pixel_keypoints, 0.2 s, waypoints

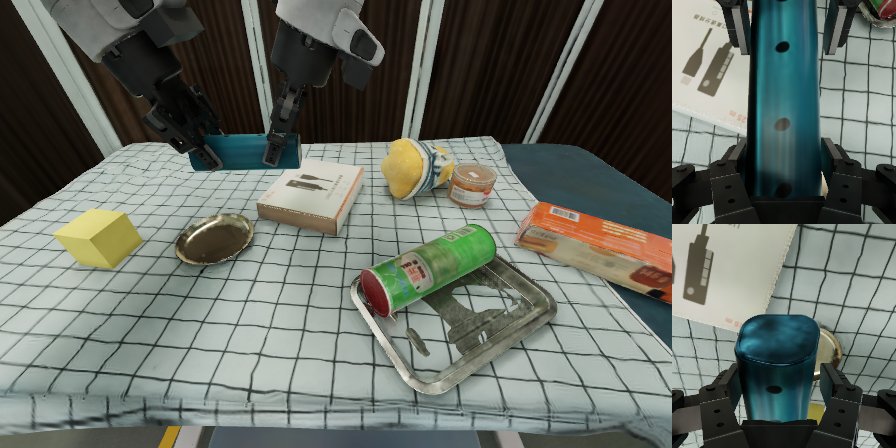R -93 -119 409, -41 71 58, 3 64 -76, 55. L -184 -112 415, 44 68 58, 3 64 -77, 49. Camera 340, -2 -77 -64

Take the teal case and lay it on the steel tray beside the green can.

R466264513441378473438392549 L317276497371415467391374524
